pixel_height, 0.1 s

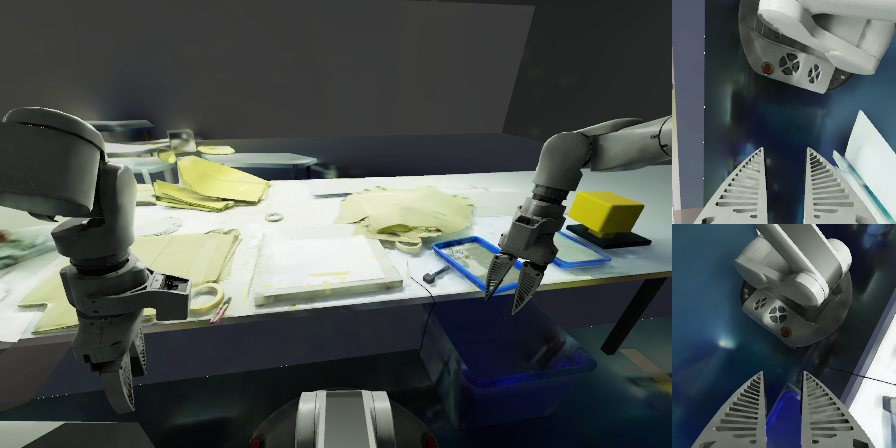R 382 440 474, -18 97 -15, -63 0 78, 48. L -332 437 273, -16 99 -5, 31 0 -95, 53. Base. Camera 553, 0 46 89, 100 0 0

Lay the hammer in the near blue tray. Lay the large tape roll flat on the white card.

R502301113500500500501 L132387116500500500499 B510502499
